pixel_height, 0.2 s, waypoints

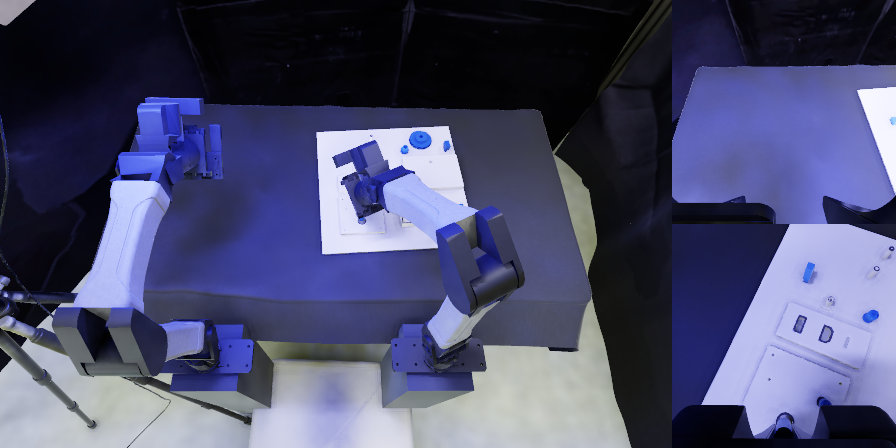R 65 857 490, -23 86 46, 90 0 44, 13. L -277 690 501, 0 67 74, 100 2 -2, 73. Camera 917, 0 88 47, 100 0 0

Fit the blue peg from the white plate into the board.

R362212060500501500487 L202167226500500500500
